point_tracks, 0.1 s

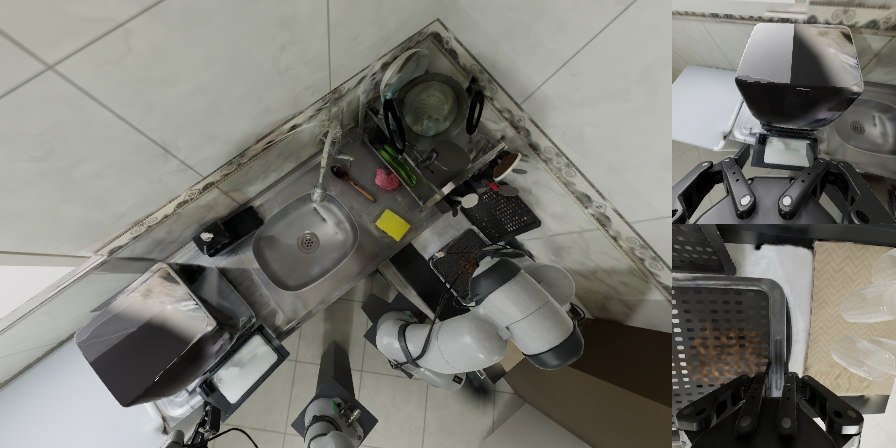R 627 254 1191, 3 24 97, 63 75 -21, 23. L -348 475 703, -40 -17 90, 65 -74 15, 90. Camera 1315, 0 -16 -99
0: (502.5, 284.0, 1.074)
1: (483.3, 281.1, 1.195)
2: (490.9, 289.3, 1.186)
10: (191.4, 462.9, 0.595)
11: (210.0, 399.3, 0.711)
12: (177.4, 437.1, 0.695)

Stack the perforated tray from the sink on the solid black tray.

0: (500.9, 283.1, 1.117)
1: (485.3, 283.0, 1.235)
2: (488.6, 286.8, 1.230)
